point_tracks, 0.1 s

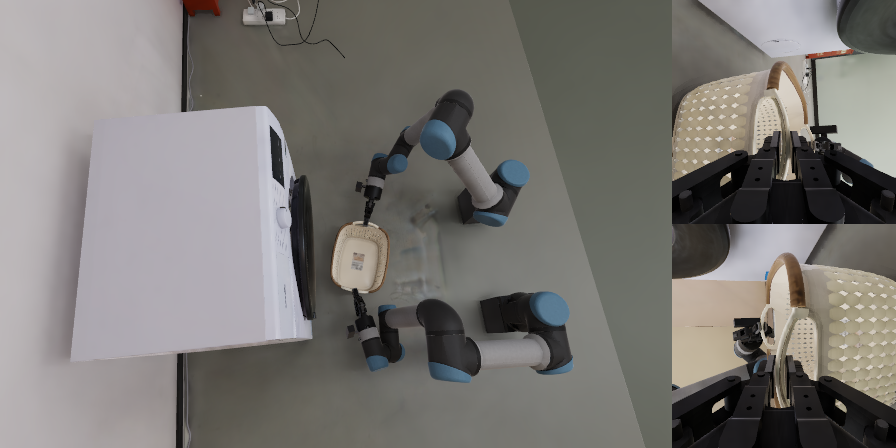R 129 -8 1613, -24 97 -11, 3 12 99, 9. L 79 283 1524, -27 -83 49, 4 -51 -86, 9. Camera 1712, 0 -29 -96
0: (372.3, 195.5, 1.626)
1: (366.1, 221.8, 1.599)
2: (365.8, 222.7, 1.627)
10: (364.5, 321.8, 1.466)
11: (355.8, 292.2, 1.512)
12: (355.2, 294.8, 1.537)

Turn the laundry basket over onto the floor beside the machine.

0: (372.9, 192.8, 1.614)
1: (367.1, 219.5, 1.591)
2: (366.9, 220.1, 1.611)
10: (367.4, 320.6, 1.454)
11: (358.1, 291.3, 1.503)
12: (357.7, 293.1, 1.520)
